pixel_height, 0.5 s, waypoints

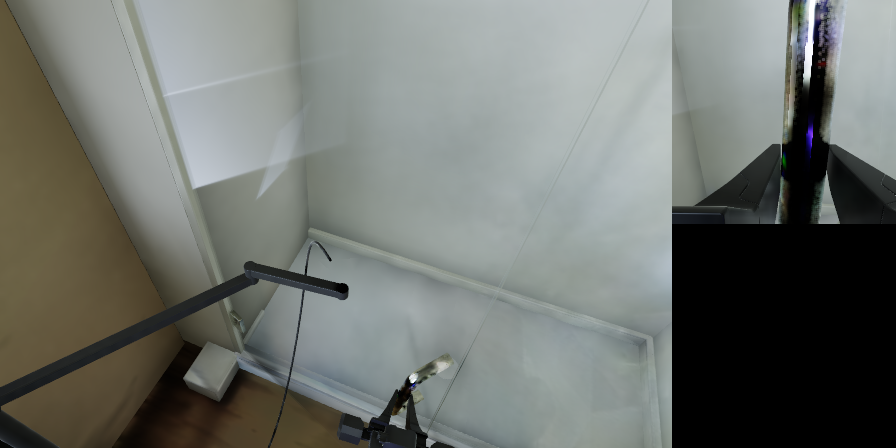R 121 770 288, 26 -2 96, 96 7 -26, 17. Camera 1014, 1 74 67, 100 -1 0

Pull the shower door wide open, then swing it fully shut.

R458322246499487504483
